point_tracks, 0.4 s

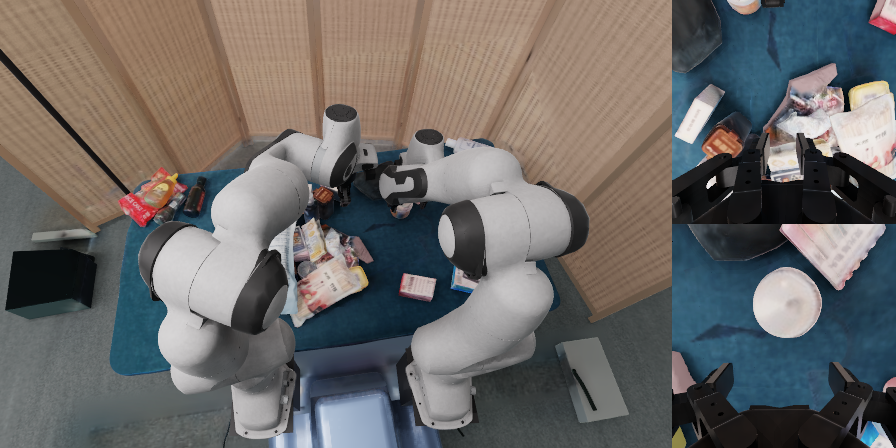R 232 -52 1228, 0 51 86, 99 -14 8, 85. L 21 -77 1102, 3 50 87, 13 86 -50, 25. Camera 1162, -2 -49 -87
0: (414.3, 185.9, 1.124)
1: (391.9, 210.3, 1.223)
2: (423.4, 205.8, 1.232)
10: (342.7, 171.8, 0.998)
11: (344.4, 203.8, 1.091)
12: (342.2, 190.9, 1.113)

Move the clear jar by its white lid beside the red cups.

0: (414.1, 185.6, 1.140)
1: (392.7, 209.7, 1.240)
2: (423.7, 204.4, 1.248)
10: (340.7, 171.3, 1.000)
11: (342.1, 203.4, 1.093)
12: (340.0, 190.5, 1.115)
